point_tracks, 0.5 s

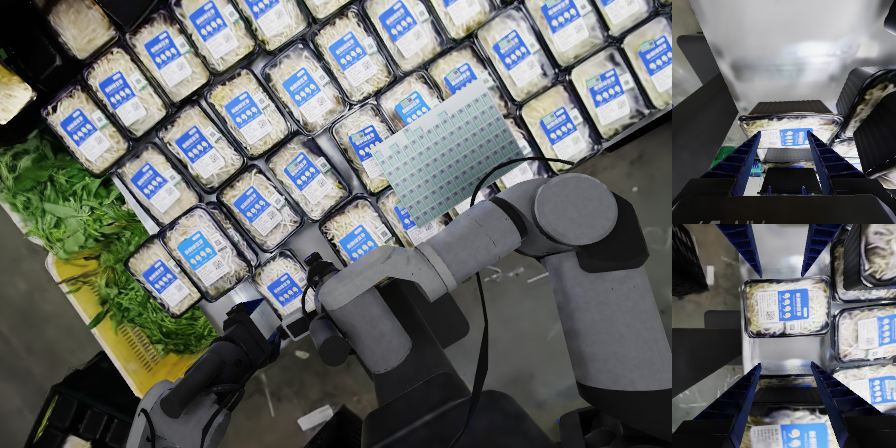R -25 118 703, -26 6 96, -58 -81 -10, 72. L -146 200 758, 25 -28 93, -57 -82 -9, 70. Camera 828, 0 12 -99
0: (339.1, 288.2, 0.587)
1: (336.6, 299.0, 0.708)
2: (310.6, 263.4, 0.699)
10: (243.1, 347.4, 0.647)
11: (258.1, 298.1, 0.754)
12: (281.9, 330.2, 0.762)

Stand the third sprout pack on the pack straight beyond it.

0: (337.3, 288.3, 0.593)
1: (335.1, 298.9, 0.714)
2: (309.4, 263.7, 0.704)
10: (238.3, 350.6, 0.647)
11: (253.9, 301.0, 0.754)
12: (277.8, 332.9, 0.763)
